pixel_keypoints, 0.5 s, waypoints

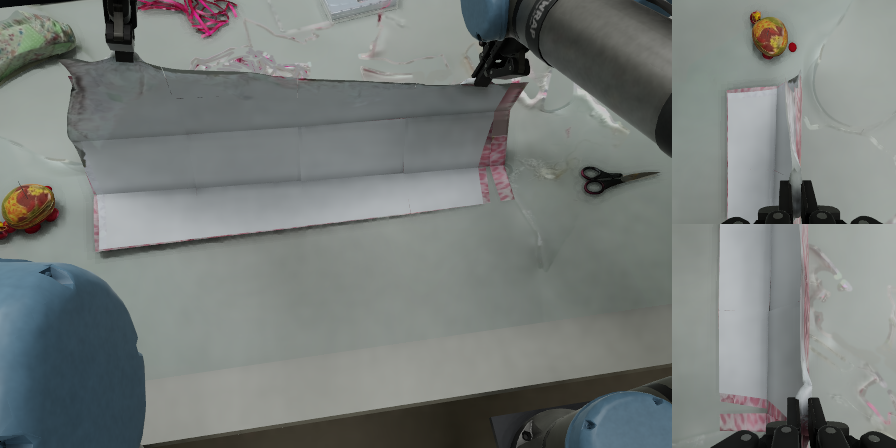R 217 -219 869, -24 48 85, -14 -88 46, 9. L -264 -218 733, -24 48 84, -14 -88 46, 9. Camera 856, 0 -46 -89

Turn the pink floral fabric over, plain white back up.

R685188510646289510643273506 L286131508292232505292249510
